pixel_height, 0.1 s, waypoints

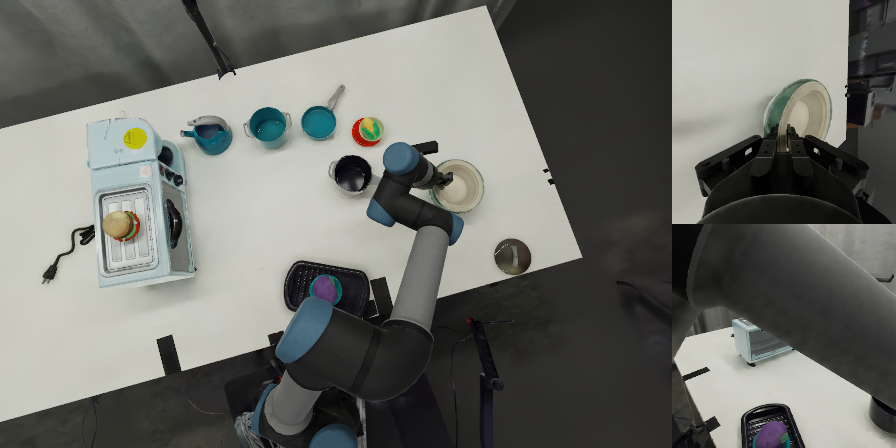R 298 1041 279, 54 84 0, 84 -54 0, 10. Camera 1138, 0 99 16, 100 0 0

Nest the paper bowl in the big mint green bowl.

R438185097500500499508
